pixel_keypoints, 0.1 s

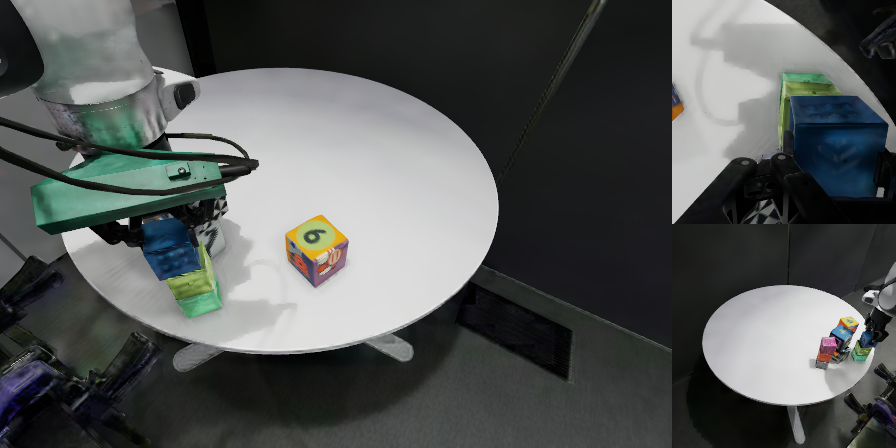R -214 26 429, -7 68 73, -91 25 -32, 48. Camera 493, 7 -67 -74

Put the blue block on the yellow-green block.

R313423522356526503333534534
